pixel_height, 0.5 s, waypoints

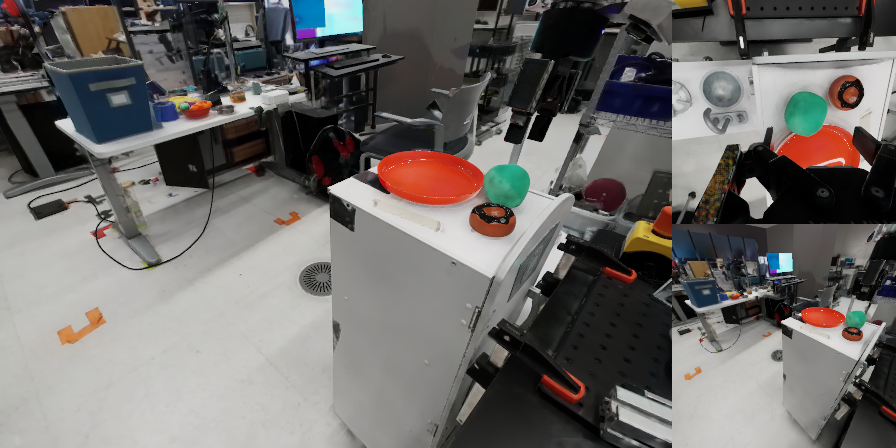R 275 183 465, -16 98 -14, -73 -21 -65, 88. Camera 277, 0 57 82, 100 1 0

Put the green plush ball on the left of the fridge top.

R506186027500499500500
